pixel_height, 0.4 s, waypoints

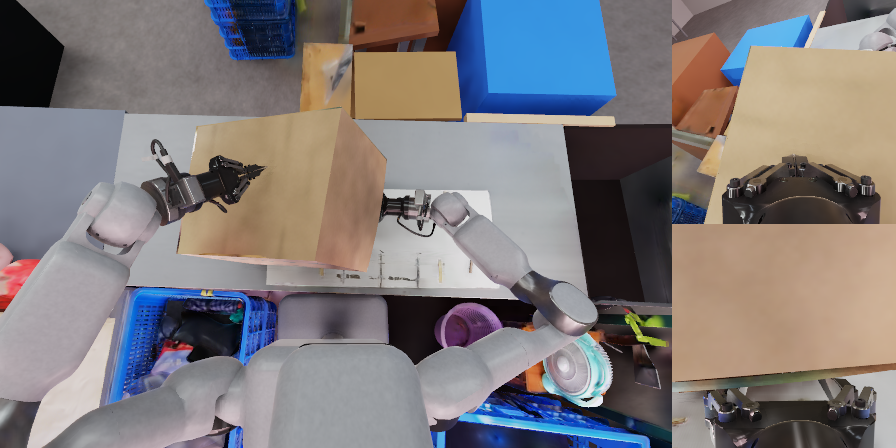R 17 987 299, -96 25 13, 13 0 99, 86. L -156 687 289, 57 64 52, 33 40 -86, 0. Camera 1081, -1 97 24, 100 1 0

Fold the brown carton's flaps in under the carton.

R354209062500501495501 L295175366497502501500
